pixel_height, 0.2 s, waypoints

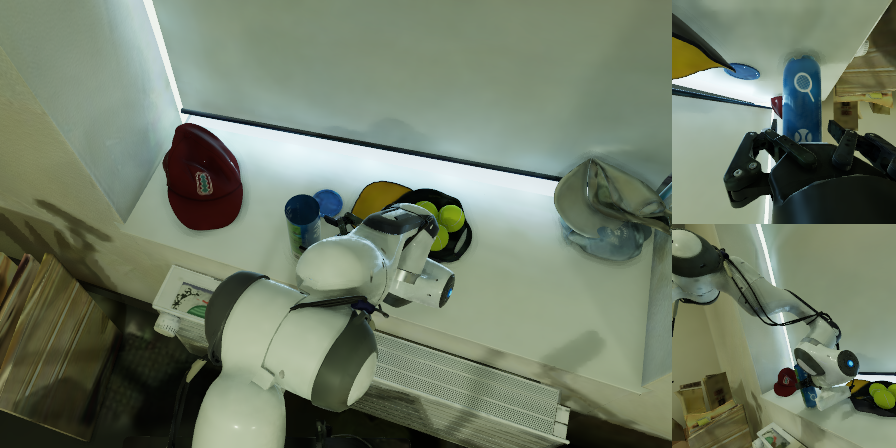R -50 1163 580, -75 38 54, -58 0 -82, 88. Camera 1282, 0 89 46, 100 0 0

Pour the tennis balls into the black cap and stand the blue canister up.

R338234193506498510501
